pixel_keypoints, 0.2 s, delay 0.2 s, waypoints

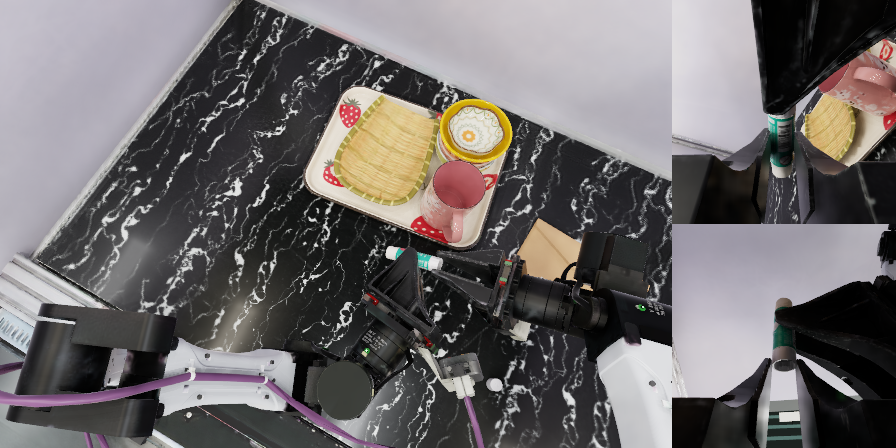R 140 56 556, -83 -20 52, -39 88 -28, 19. L 103 52 572, 63 -76 17, 38 49 78, 18. Camera 766, 0 -31 -95

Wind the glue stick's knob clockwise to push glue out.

R709604500617532507600601493 L521667504578565490575555516
